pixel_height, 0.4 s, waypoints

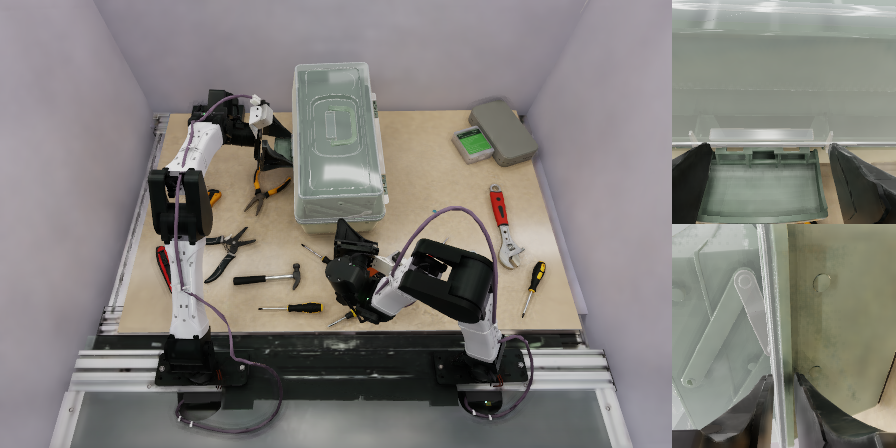R 22 865 471, 14 12 98, -4 99 -11, 14. L -121 829 683, 97 22 6, 5 4 -100, 87. Camera 972, 0 88 48, 100 0 0

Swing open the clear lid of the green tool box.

R345227104500502497486 L290142160506500501501
